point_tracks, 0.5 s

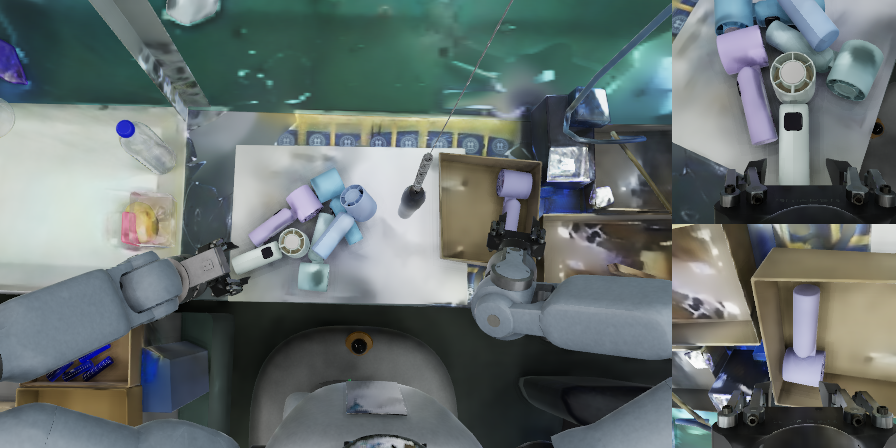R 329 -11 1164, 30 -43 85, -95 -17 26, 44. L -177 73 1217, 32 -6 95, 37 93 -6, 58. Camera 1285, -1 -14 -99
0: (515.0, 249.0, 1.062)
1: (538.3, 220.7, 1.156)
2: (501.4, 214.8, 1.172)
10: (209.1, 271.3, 1.104)
11: (248.8, 282.4, 1.215)
12: (233.8, 243.6, 1.220)

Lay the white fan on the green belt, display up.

0: (515.0, 249.0, 1.062)
1: (538.4, 220.6, 1.155)
2: (501.3, 214.7, 1.172)
10: (221.7, 266.2, 1.150)
11: (258.7, 277.6, 1.260)
12: (244.6, 241.2, 1.266)
